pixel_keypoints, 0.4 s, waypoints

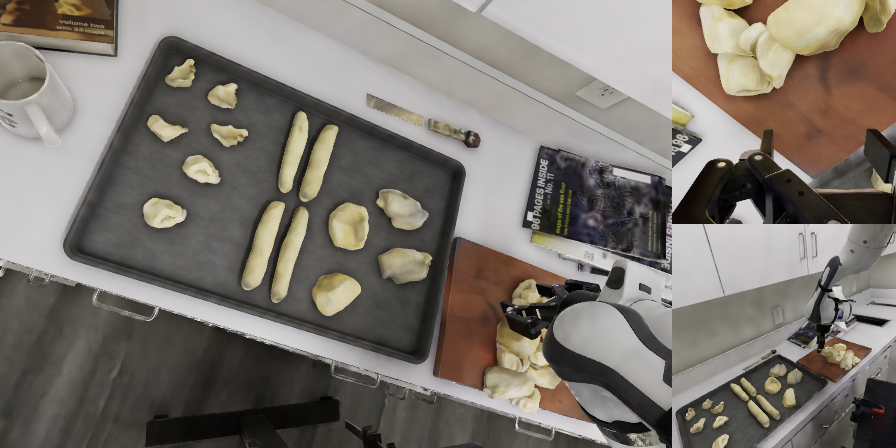R 319 127 746, -26 -5 96, -90 38 -22, 71. Camera 724, 32 -20 -93

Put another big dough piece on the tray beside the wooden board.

R828713531773658525741700522
